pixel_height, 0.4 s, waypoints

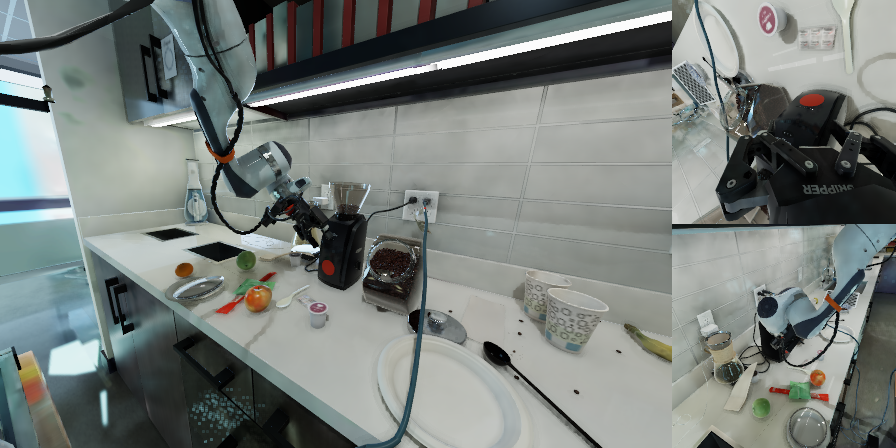R -31 204 642, 63 76 -15, -51 55 66, 88. Camera 355, 1 21 98, 100 -4 0

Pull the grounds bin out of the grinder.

R327244151500499500500
